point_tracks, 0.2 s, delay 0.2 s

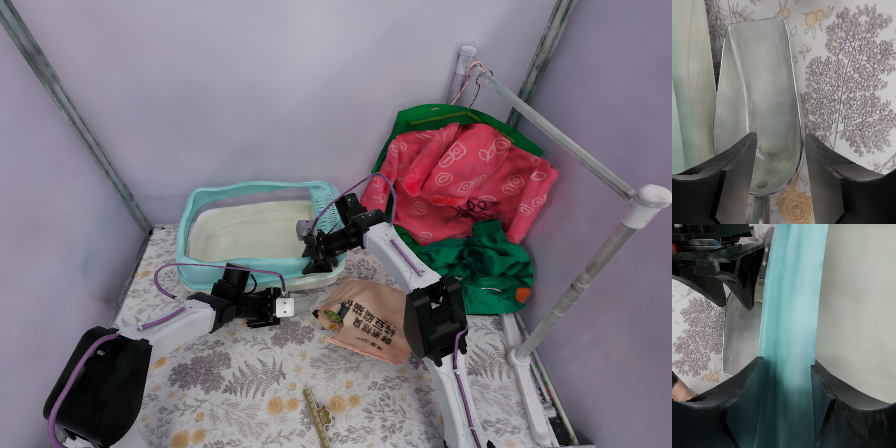R -81 106 855, -89 40 23, -23 -81 53, 33. L -163 236 890, 65 25 72, 5 93 -37, 38. Camera 873, -1 -67 -74
0: (346.0, 246.9, 0.828)
1: (306.6, 273.8, 0.840)
2: (302.9, 255.8, 0.869)
10: (237.5, 308.5, 0.805)
11: (275.8, 322.4, 0.880)
12: (276.2, 300.5, 0.901)

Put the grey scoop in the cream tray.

0: (345.9, 246.8, 0.828)
1: (305.3, 268.0, 0.849)
2: (303.9, 261.2, 0.860)
10: (237.9, 314.4, 0.817)
11: (274.5, 328.9, 0.893)
12: (274.7, 306.9, 0.917)
